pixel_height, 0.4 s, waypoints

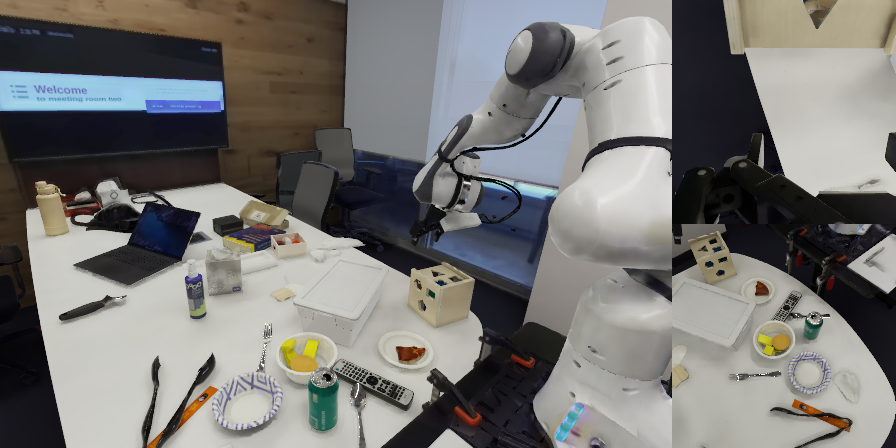R 309 452 1076, -17 93 33, -90 -1 -44, 88. Camera 662, 1 34 94, 100 -2 0

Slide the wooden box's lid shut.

R424243209499500499500
